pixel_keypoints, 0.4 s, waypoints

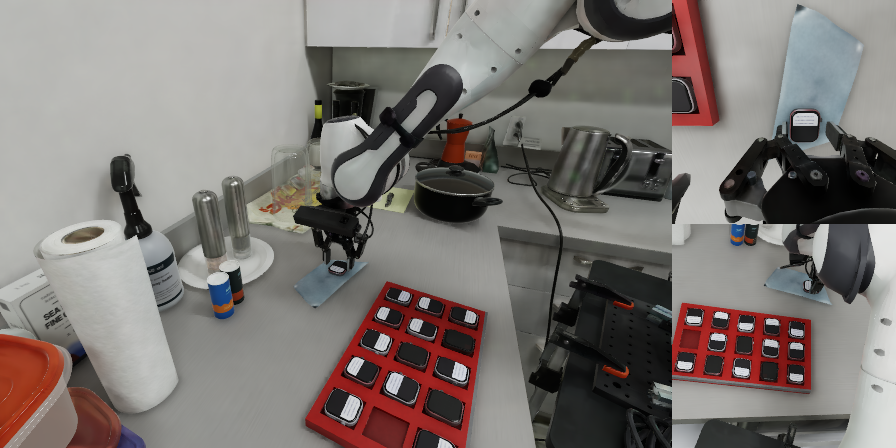R 6 96 790, -2 88 48, -89 -23 38, 55. Camera 483, 2 -88 -48

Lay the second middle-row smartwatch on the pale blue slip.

R509474434524550444490540435
